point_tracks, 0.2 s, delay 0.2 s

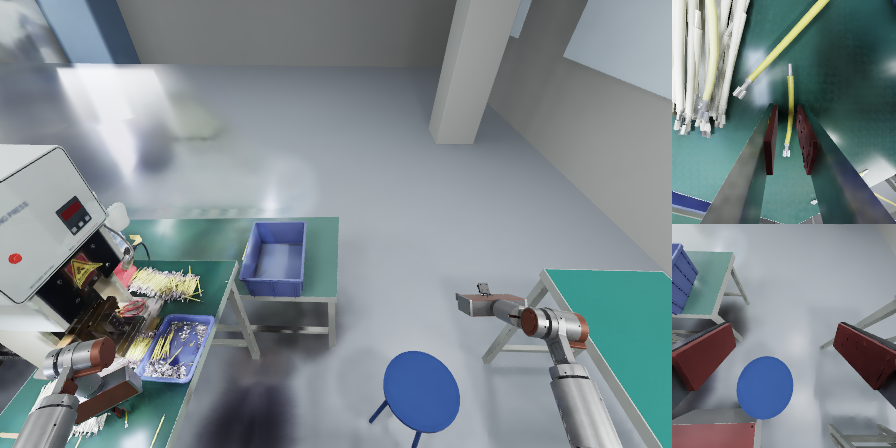R 438 234 933, 2 6 100, 100 -2 -2, 84. L -602 529 824, 0 76 65, 84 -35 41, 15. Base. Camera 955, 0 -75 -66
0: (491.7, 304.9, 0.813)
1: (456.2, 297.1, 0.934)
2: (488.9, 296.6, 0.932)
10: (101.3, 394.4, 0.746)
11: (130.4, 406.8, 0.831)
12: (116.2, 414.4, 0.817)
base: (0.000, 0.000, 0.000)

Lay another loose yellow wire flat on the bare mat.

0: (491.6, 304.9, 0.813)
1: (456.1, 297.1, 0.934)
2: (488.8, 296.5, 0.932)
10: (101.4, 394.1, 0.746)
11: (127.4, 408.2, 0.828)
12: (119.4, 412.5, 0.820)
